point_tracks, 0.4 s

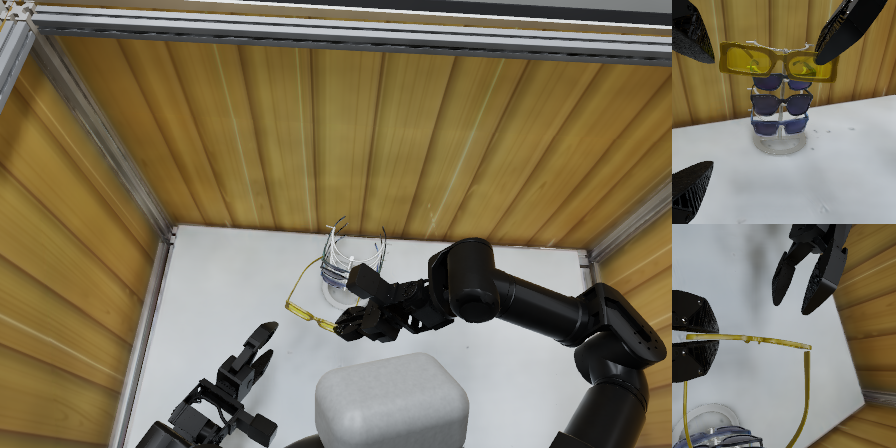R 5 214 1053, -61 29 74, 31 -77 56, 5. L -128 239 1094, 51 -48 72, -19 75 64, 92. Camera 1270, 1 -45 -89
0: (377.1, 318.0, 0.964)
1: (336.6, 332.3, 1.046)
2: (340.3, 321.5, 1.060)
10: (240.9, 373.3, 1.008)
11: (273.5, 350.1, 1.129)
12: (279.6, 318.4, 1.058)

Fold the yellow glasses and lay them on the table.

0: (370.7, 317.8, 0.986)
1: (331.1, 335.3, 1.062)
2: (333.9, 327.3, 1.075)
